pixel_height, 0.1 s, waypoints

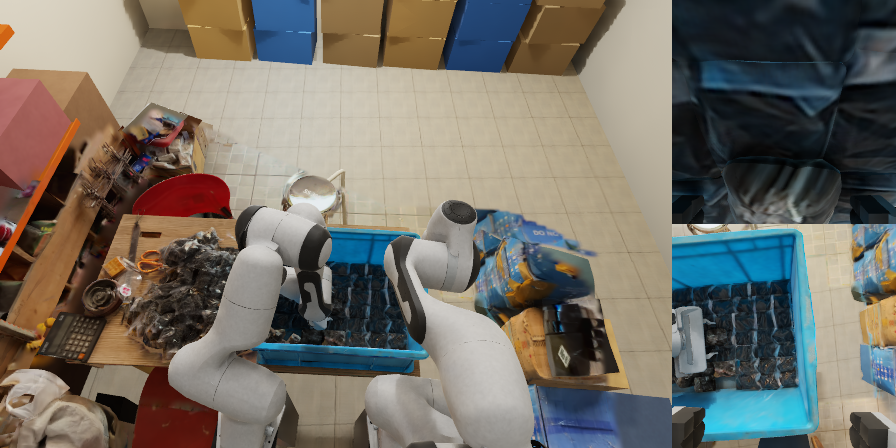R 253 903 422, -2 100 0, 99 2 -16, 78. L 15 1335 488, 57 82 -2, 5 -1 100, 78. Camera 1382, 2 85 53, 100 -3 0

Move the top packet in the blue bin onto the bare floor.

L331303072500525501500
